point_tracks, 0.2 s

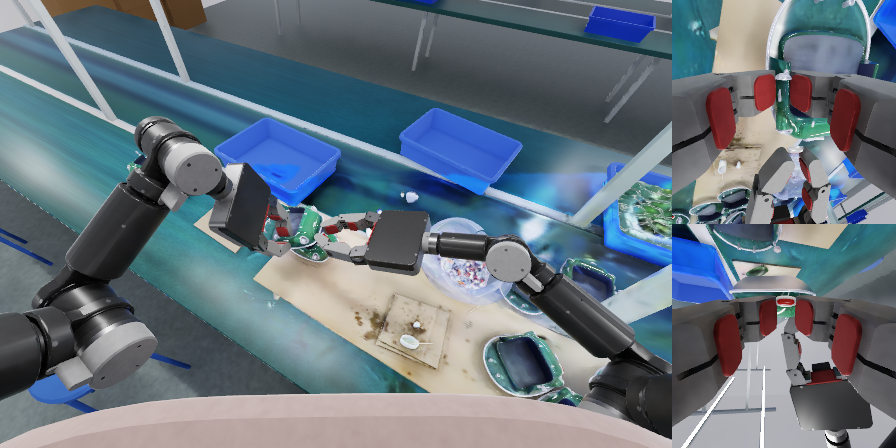R -37 25 747, -85 -5 52, -38 75 -55, 21. L -133 45 770, 27 40 88, 16 -92 37, 14. Base. Camera 808, 1 -61 -79
0: (363.6, 237.4, 0.685)
1: (324.8, 227.8, 0.758)
2: (318.3, 239.9, 0.736)
10: (263.9, 222.6, 0.664)
11: (287.4, 234.8, 0.776)
12: (284.5, 246.8, 0.763)
base: (0.000, 0.000, 0.000)

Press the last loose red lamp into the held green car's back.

0: (361.2, 237.0, 0.688)
1: (322.7, 227.5, 0.761)
2: (316.3, 239.4, 0.739)
10: (263.8, 222.7, 0.664)
11: (287.3, 234.9, 0.776)
12: (284.5, 246.8, 0.763)
